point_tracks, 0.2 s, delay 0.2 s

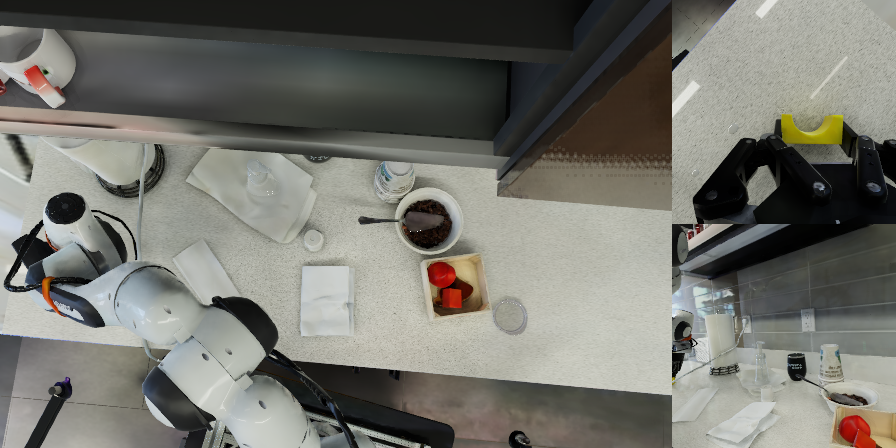R -586 100 1450, -28 38 88, -58 -80 16, 62. Camera 1462, 0 -19 -98
0: (75.6, 249.5, 1.344)
1: (89.2, 282.1, 1.443)
2: (70.9, 253.2, 1.456)

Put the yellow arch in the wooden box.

0: (77.9, 243.7, 1.306)
1: (87.2, 270.4, 1.408)
2: (77.4, 255.1, 1.415)
